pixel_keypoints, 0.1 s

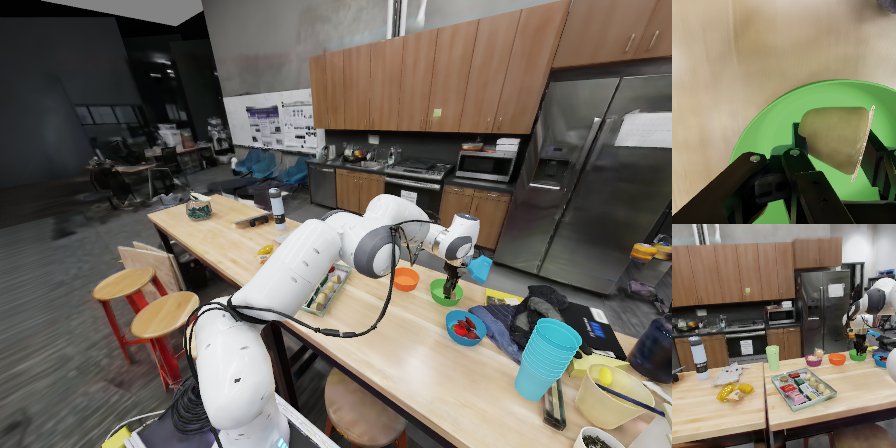R 447 278 911, 5 89 45, -64 38 -67, 37. Camera 701, -5 -90 -44

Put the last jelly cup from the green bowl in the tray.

R619548468615585455612588482
